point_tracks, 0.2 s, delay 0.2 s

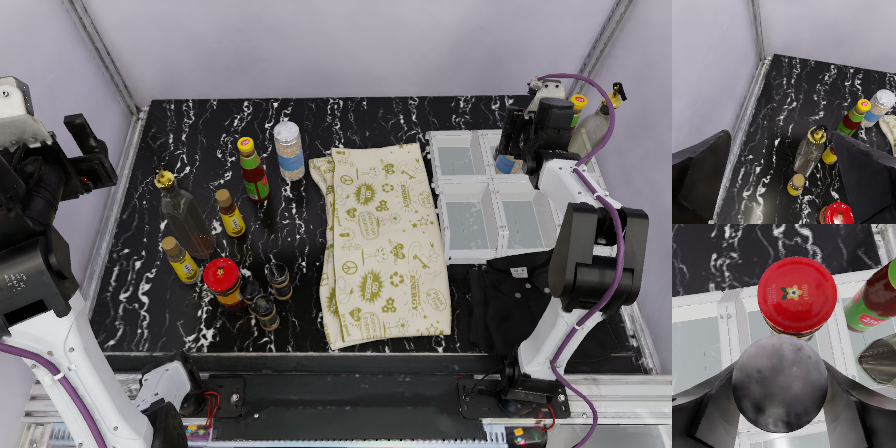R 400 -183 1042, 13 -48 87, 99 10 -9, 59. L -361 -97 637, -20 -72 66, 98 -20 8, 86. Camera 953, -2 -51 -86
0: (531.9, 160.1, 0.938)
1: (500.7, 138.5, 1.045)
2: (538.1, 141.5, 1.038)
10: (47.3, 214.5, 0.558)
11: (105.9, 143.7, 0.642)
12: (24.1, 158.2, 0.633)

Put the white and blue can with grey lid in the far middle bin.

0: (530.3, 162.6, 0.947)
1: (508.9, 142.1, 1.054)
2: (526.6, 143.6, 1.050)
10: (47.2, 214.3, 0.558)
11: (105.9, 143.5, 0.642)
12: (24.2, 158.0, 0.633)
